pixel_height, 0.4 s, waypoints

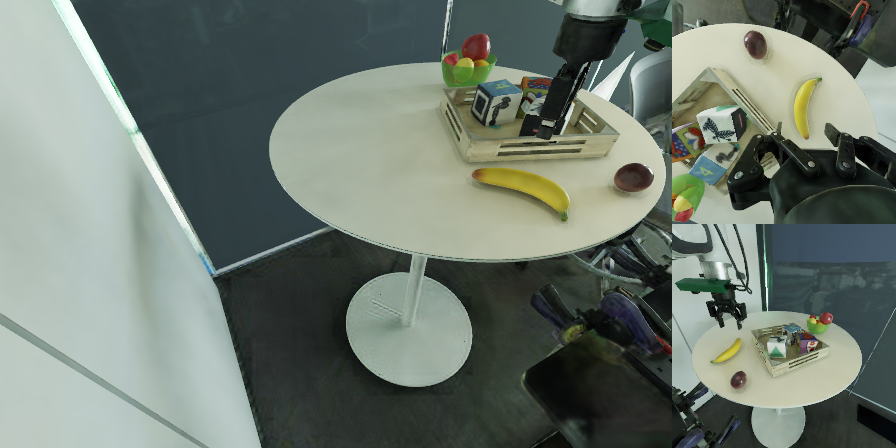R 348 294 514, 1 100 0, -64 0 -77, 76. Camera 427, -5 70 71, 100 7 0

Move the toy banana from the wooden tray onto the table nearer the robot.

done
